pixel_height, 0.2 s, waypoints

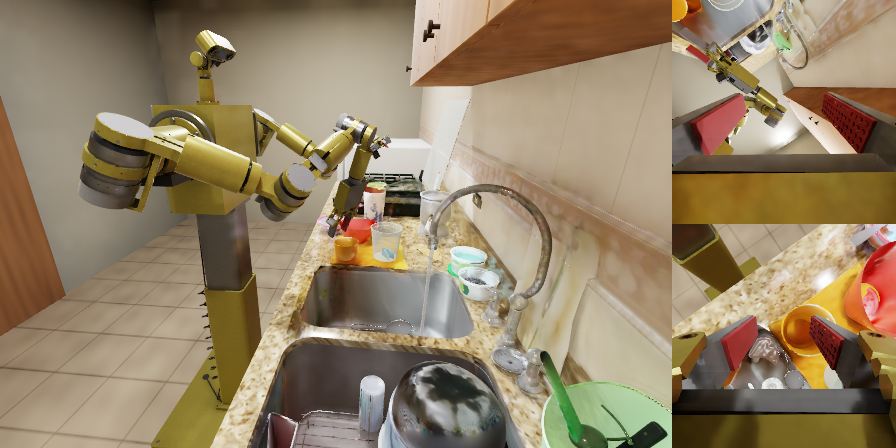R 6 403 1037, -25 93 29, 66 -6 75, 57. L 154 168 1260, 7 5 -100, 84 -54 3, 81. Camera 763, 0 34 94, 100 0 0

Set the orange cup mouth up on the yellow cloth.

R338228368500500499525 L376152595500500500502
